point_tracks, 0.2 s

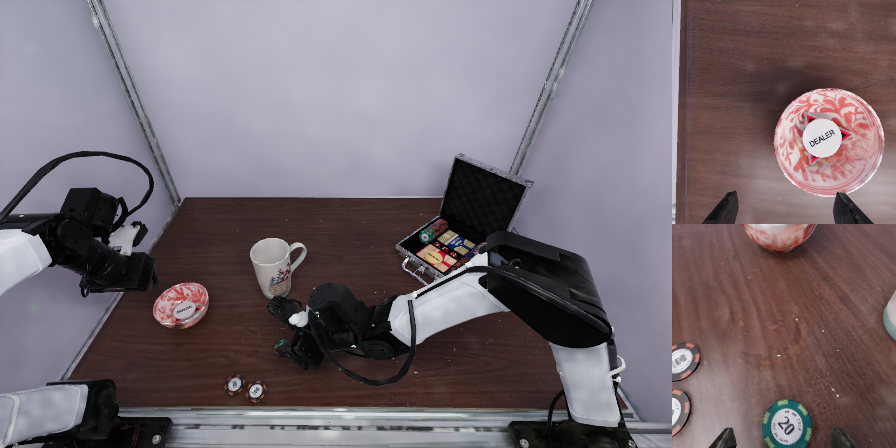R -100 239 655, -76 28 58, 34 -59 73, 57. L -400 121 642, -1 45 89, 100 -2 2, 57. Camera 652, 0 -77 -63
0: (331.4, 334.8, 0.586)
1: (279.1, 355.6, 0.627)
2: (295.9, 323.8, 0.684)
10: (101.2, 263.4, 0.535)
11: (158.8, 282.9, 0.643)
12: (120.7, 283.7, 0.641)

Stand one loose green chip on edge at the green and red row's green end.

0: (323.3, 338.7, 0.606)
1: (273.1, 358.5, 0.648)
2: (289.9, 327.2, 0.704)
10: (101.0, 263.4, 0.535)
11: (158.6, 282.9, 0.643)
12: (120.7, 283.8, 0.641)
